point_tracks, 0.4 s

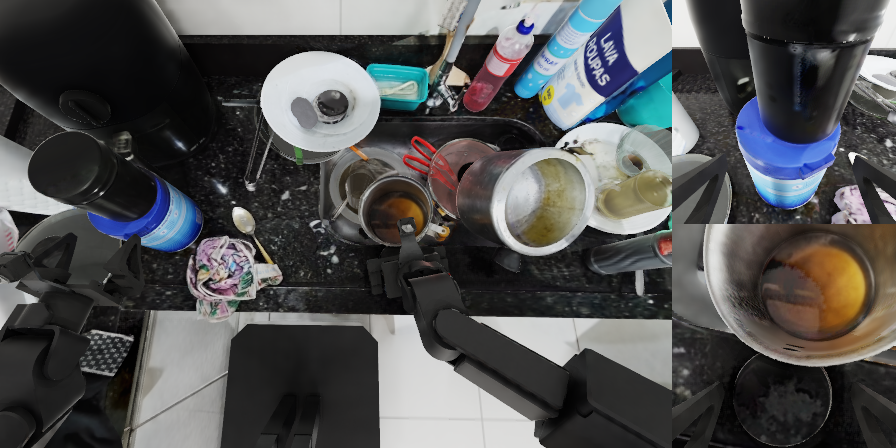R 130 75 603, -6 -18 98, 98 -18 3, 99. L -362 27 455, 3 -82 57, 100 2 -2, 99. Camera 624, -1 -26 -97
0: (419.3, 282.9, 0.485)
1: (370.8, 266.2, 0.601)
2: (427.6, 255.4, 0.605)
10: (57.7, 319.6, 0.386)
11: (139.9, 242.3, 0.453)
12: (64.2, 240.8, 0.456)

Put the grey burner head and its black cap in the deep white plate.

0: (419.0, 283.8, 0.486)
1: (370.2, 267.7, 0.602)
2: (427.0, 256.9, 0.606)
